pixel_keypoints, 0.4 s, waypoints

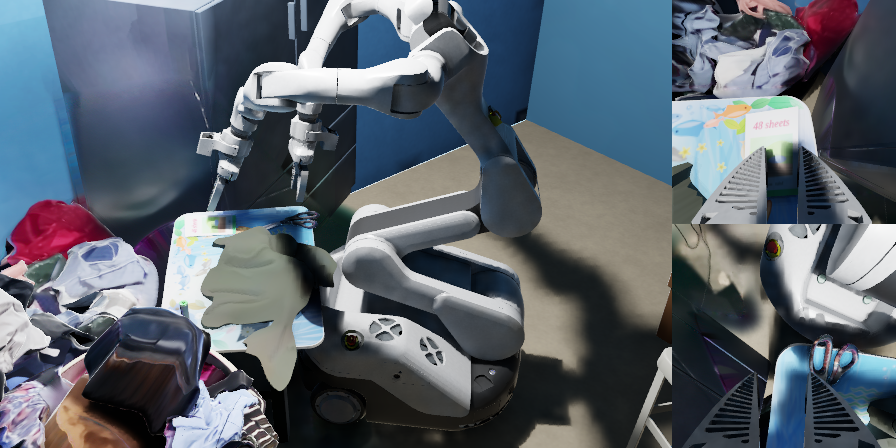R -115 -98 2274, -15 84 53, 25 55 -80, 63. L -355 -64 2199, -38 77 51, -2 -56 83, 42. Base. Camera 1263, 0 -83 -56

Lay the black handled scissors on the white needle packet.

R466400496458442498465466495 L393424474381467473379482476 B500500500
